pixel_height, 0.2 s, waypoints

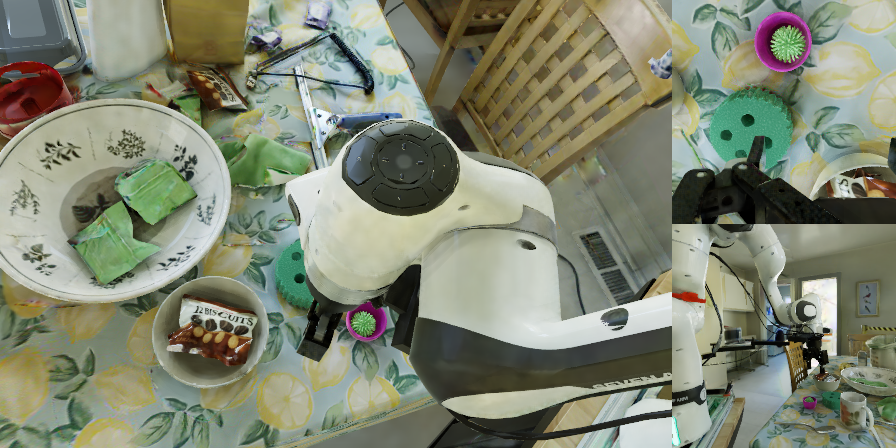R 83 587 193, -2 100 6, -33 5 -94, 83. Camera 720, 15 88 46, 99 -17 0

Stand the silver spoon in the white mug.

R351301139501519505501
